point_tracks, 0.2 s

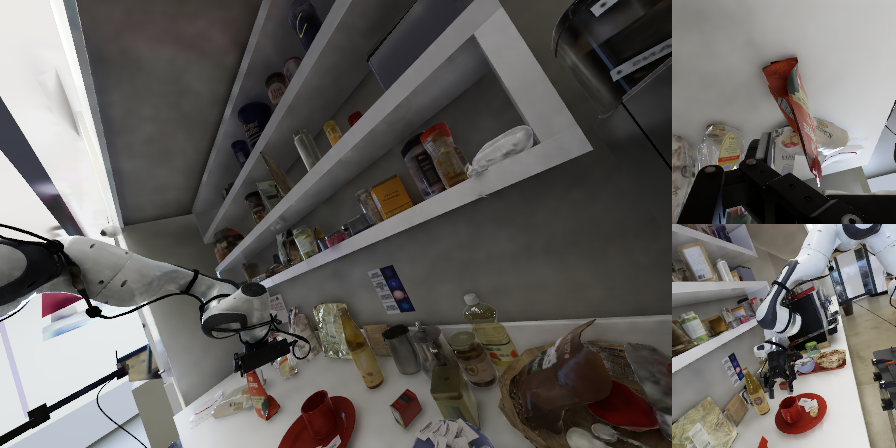R -268 501 738, -9 93 36, -84 12 -52, 88. Camera 483, -43 -90 10
0: (256.8, 344.0, 0.694)
1: (273.8, 362.1, 0.766)
2: (241.5, 377.0, 0.709)

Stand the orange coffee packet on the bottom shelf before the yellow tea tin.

0: (261.5, 345.6, 0.717)
1: (276.0, 359.5, 0.799)
2: (246.4, 377.2, 0.732)
